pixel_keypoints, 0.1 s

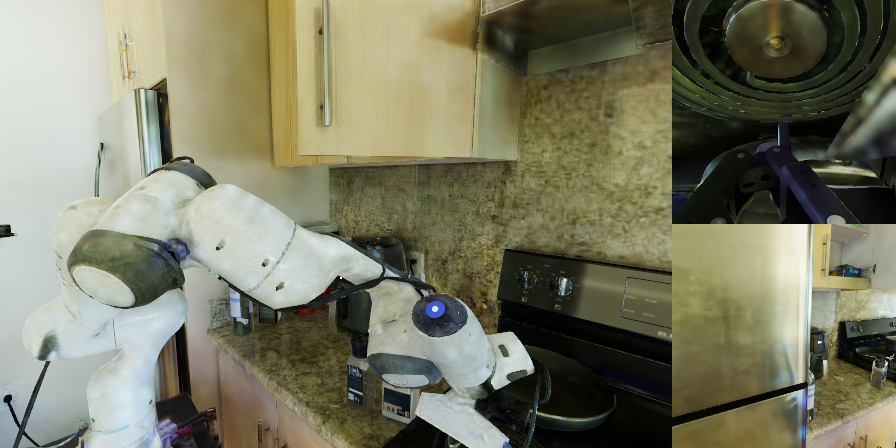R 304 360 626, 48 71 52, -65 -11 75, 56. Camera 546, -1 -99 -14

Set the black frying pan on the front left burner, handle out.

R646742498672793521653776474
